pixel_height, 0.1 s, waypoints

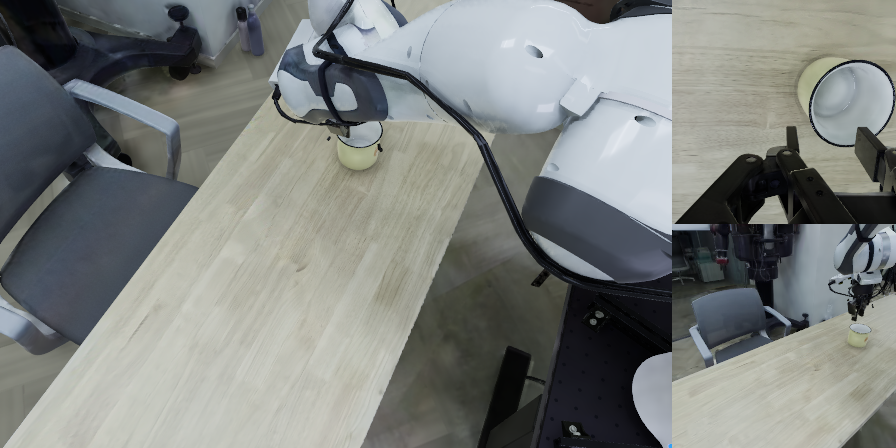R 26 729 656, 6 99 14, 38 -15 91, 47. Camera 893, 0 86 51, 100 0 0

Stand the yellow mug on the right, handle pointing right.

done
